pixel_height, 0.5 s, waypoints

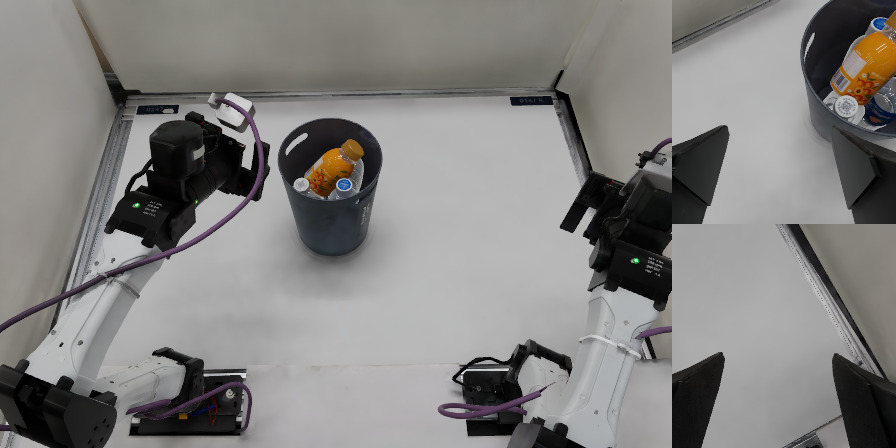R 431 702 418, 38 54 75, 89 1 -46, 85. L -168 657 522, 35 39 85, 90 10 -42, 85. Camera 960, -1 86 51, 100 2 0

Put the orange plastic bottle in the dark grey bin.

done
